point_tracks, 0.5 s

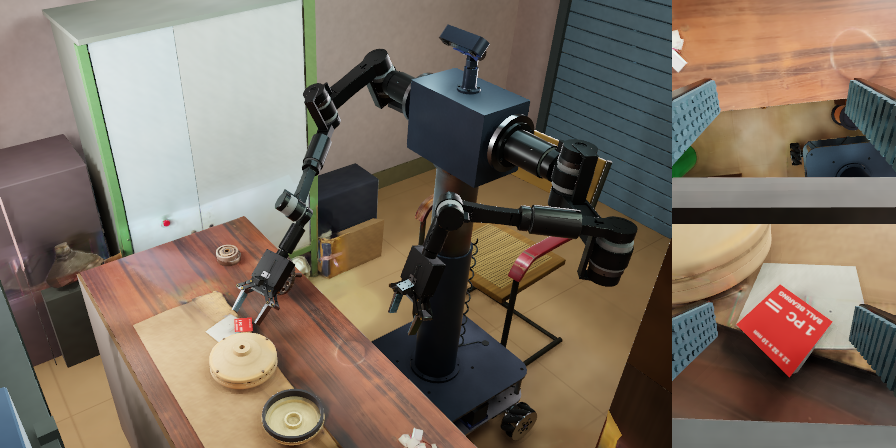R -264 272 1884, -49 85 -17, -78 -35 51, 82. L 169 254 1653, -28 87 41, -47 -50 73, 82. Camera 1332, 0 -83 -56
0: (266.6, 281.5, 1.904)
1: (258.3, 324.7, 1.858)
2: (233.4, 309.8, 1.910)
10: (417.3, 284.1, 1.604)
11: (391.1, 311.0, 1.690)
12: (412.9, 335.3, 1.616)

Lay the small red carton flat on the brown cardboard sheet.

0: (263.5, 289.5, 1.906)
1: (255.8, 333.1, 1.859)
2: (230.2, 317.9, 1.912)
10: (417.3, 284.1, 1.604)
11: (390.9, 310.8, 1.691)
12: (413.0, 335.5, 1.616)
